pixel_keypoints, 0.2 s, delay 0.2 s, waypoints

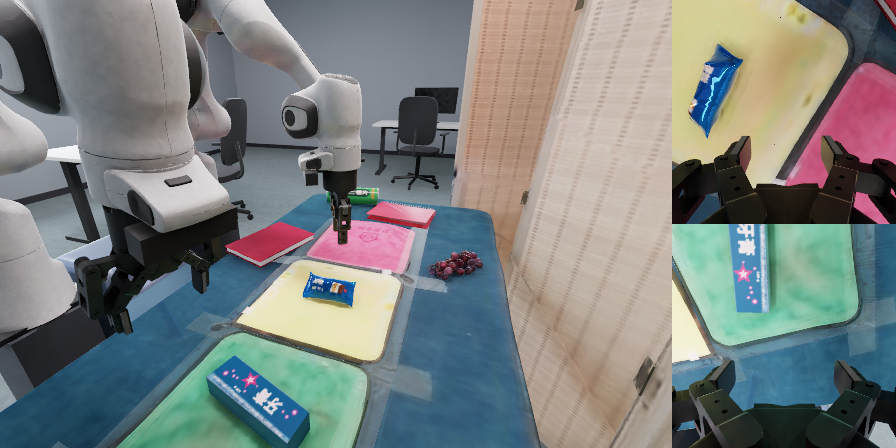R -209 99 376, -16 85 50, -58 33 -75, 85. L 9 19 722, 1 91 41, -16 -41 90, 60. Camera 425, 0 -92 -40

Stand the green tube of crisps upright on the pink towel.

R253434496319545495222600495 L511419613501481586520493621
